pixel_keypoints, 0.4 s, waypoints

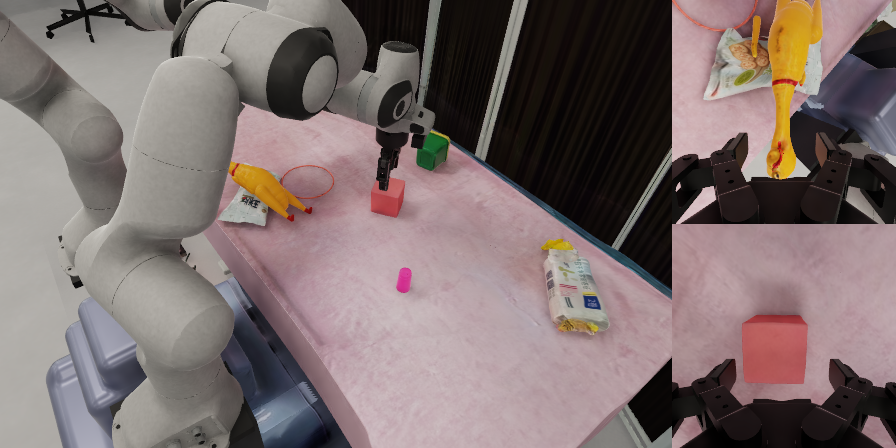R 129 -117 1167, 1 70 72, -33 68 -66, 85. L -298 -255 1176, -1 92 40, -16 40 -90, 62. Camera 843, 0 -71 -70

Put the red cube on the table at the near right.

R558366510559411506548446509 L375270500374351500386341500
